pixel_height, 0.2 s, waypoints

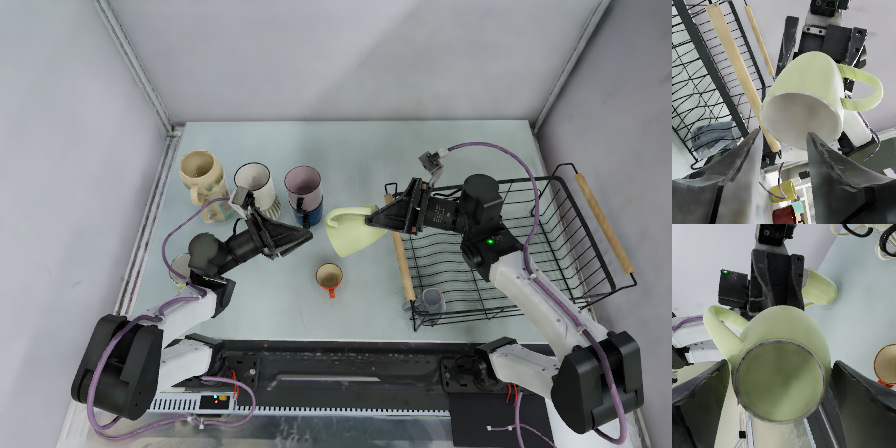R 58 675 409, -94 8 32, 23 85 47, 73. L -87 720 404, 88 -18 44, -3 -95 -31, 31. Camera 966, -3 86 51, 100 3 0

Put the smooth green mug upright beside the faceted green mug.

R378212324507504514484 L309235254499504493501
